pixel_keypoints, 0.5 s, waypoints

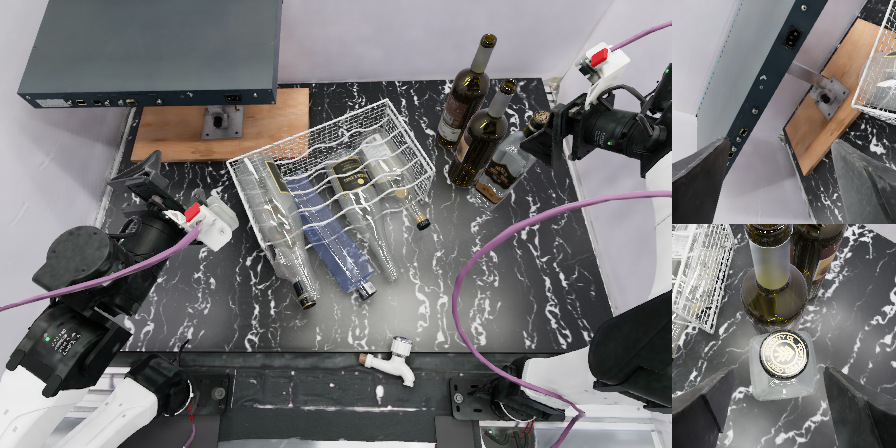R 354 -158 656, -49 -43 76, 81 -54 22, 69. L -222 -65 544, 31 -82 47, 51 57 65, 77. Camera 789, -2 -42 -91

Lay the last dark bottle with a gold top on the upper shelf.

R762391541678380542712348539 L297539500369462500317397500
